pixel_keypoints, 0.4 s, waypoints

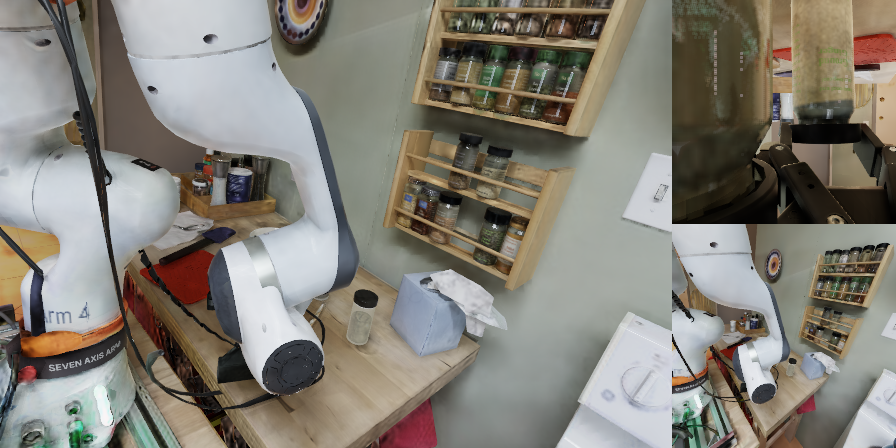R -178 119 723, -38 -10 92, -92 -3 -39, 50. Camera 510, 17 -92 -36

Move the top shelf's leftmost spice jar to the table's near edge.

R419625496416596487399597508
